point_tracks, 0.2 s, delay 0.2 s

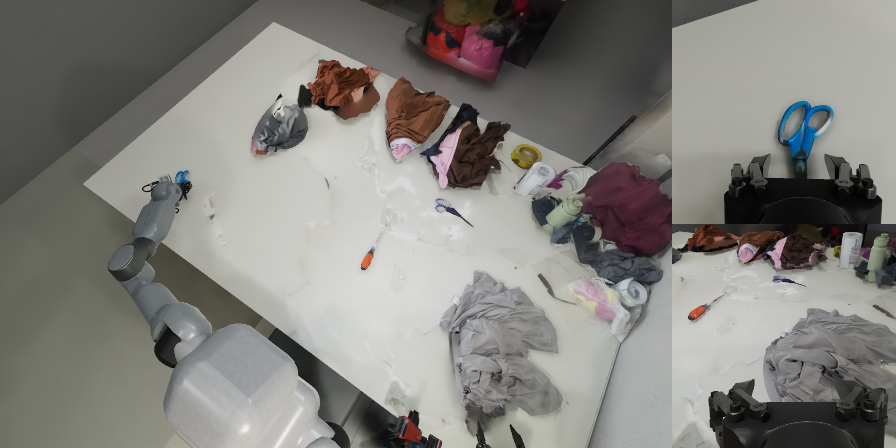R 438 555 953, 6 -47 88, 99 10 -1, 89. L -707 -174 1576, -25 -24 94, 93 -34 16, 64. Camera 1367, 0 -43 -90
0: (511.1, 472.8, 0.848)
1: (474.7, 422.5, 0.954)
2: (514.3, 426.9, 0.953)
10: (176.5, 189.7, 1.463)
11: (190.3, 183.0, 1.583)
12: (172.0, 188.9, 1.569)

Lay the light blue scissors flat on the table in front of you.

10: (177.4, 190.6, 1.470)
11: (189.8, 184.2, 1.589)
12: (174.0, 189.3, 1.577)
